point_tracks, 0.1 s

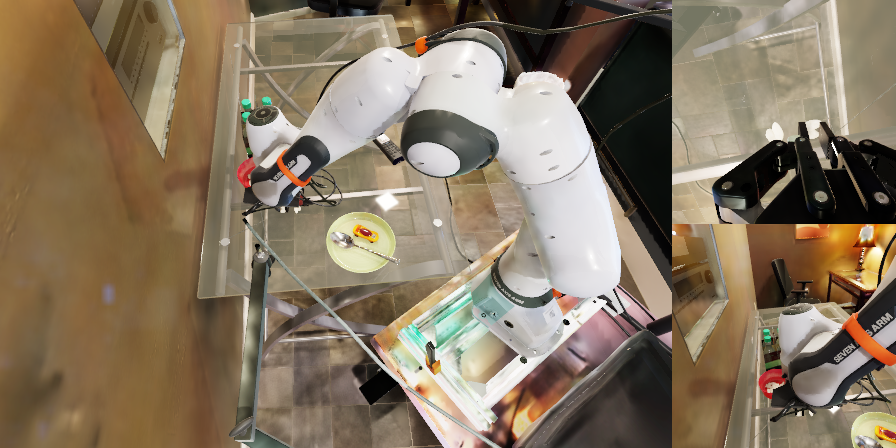R -152 -49 1071, 0 52 85, -99 -9 5, 17. Camera 898, 0 -53 -85
0: (277.5, 181.2, 0.968)
1: (289.5, 207.6, 1.070)
2: (276.7, 206.6, 1.072)

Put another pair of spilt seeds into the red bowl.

0: (276.2, 171.2, 0.933)
1: (285.7, 199.6, 1.035)
2: (278.5, 199.0, 1.036)
